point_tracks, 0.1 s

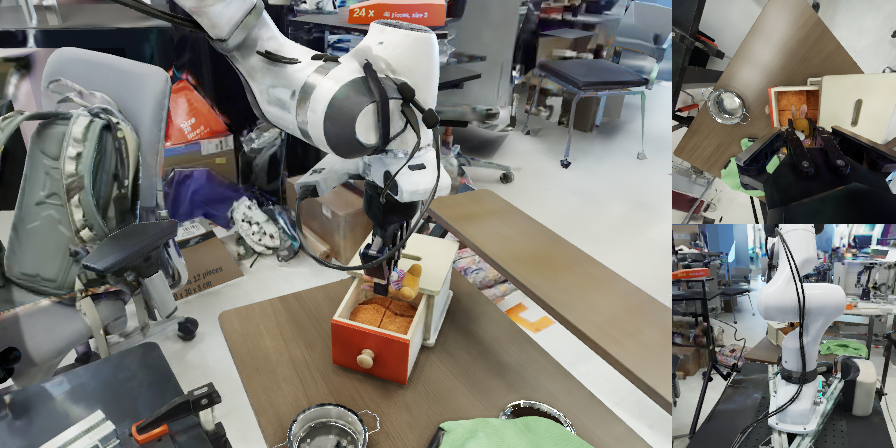R 70 79 769, -1 86 51, 40 -47 79, 25. Camera 601, 0 -86 -50
0: (391.4, 205.6, 0.707)
1: (380.2, 289.1, 0.751)
2: (390.9, 271.6, 0.787)

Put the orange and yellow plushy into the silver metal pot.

0: (385.3, 209.0, 0.704)
1: (378.8, 288.4, 0.756)
2: (383.6, 280.6, 0.772)
